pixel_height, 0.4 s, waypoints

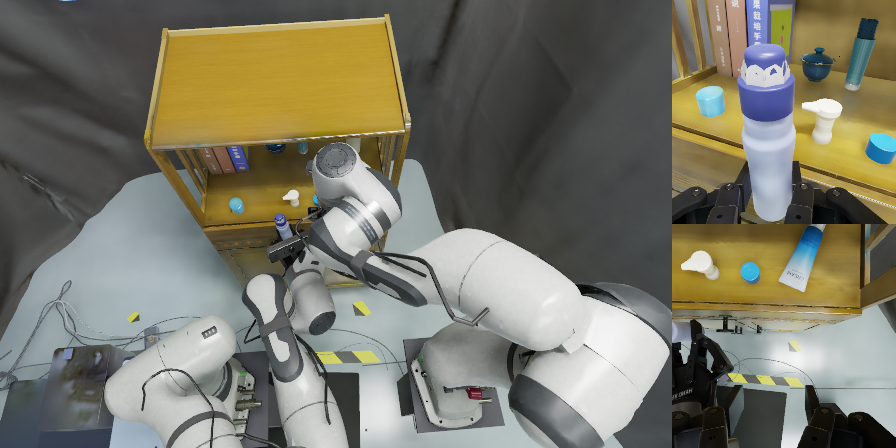R -5 888 464, 2 98 20, 99 -4 10, 55. L -163 1045 513, -33 37 87, 92 -8 39, 35. Camera 1081, -1 89 46, 100 2 0

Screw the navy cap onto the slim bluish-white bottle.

R375206268511454508499 L268185108507488502466
